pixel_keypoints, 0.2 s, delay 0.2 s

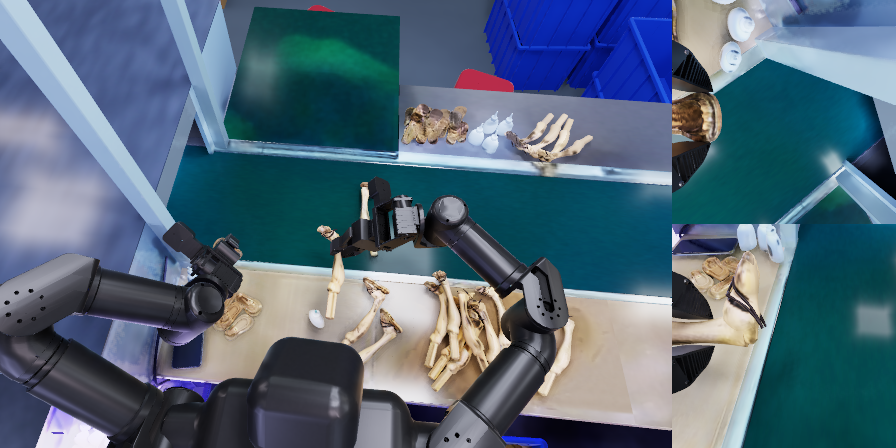R 5 69 1080, -61 35 71, 79 24 56, 21. L -281 61 1054, -19 -17 97, 69 -73 0, 43. Camera 1158, 2 -47 -88

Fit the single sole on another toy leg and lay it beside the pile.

R517510512480531504485534495 L399532509407505506401512508
